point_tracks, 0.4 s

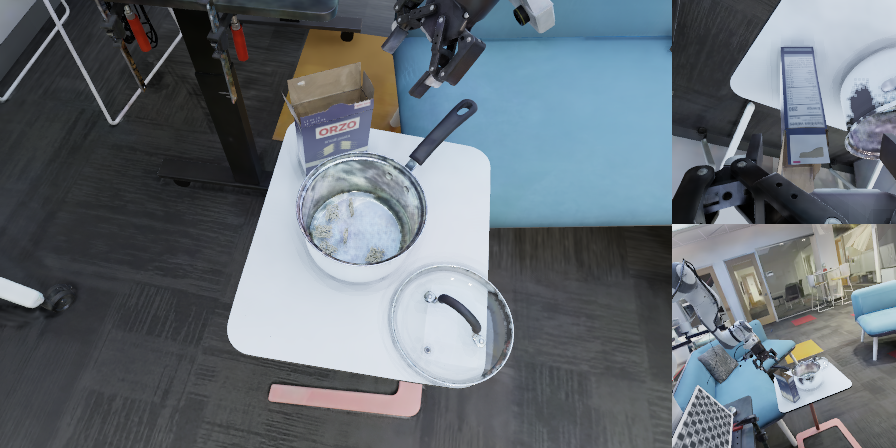R 88 -210 587, -56 56 61, 35 83 -44, 86. Camera 591, 0 -45 -89
0: (463.2, -3.4, 0.513)
1: (384.1, 48.7, 0.610)
2: (415.4, 99.8, 0.563)

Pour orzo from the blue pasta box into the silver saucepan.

0: (461.8, -11.7, 0.506)
1: (382.1, 41.5, 0.604)
2: (413.0, 93.2, 0.558)
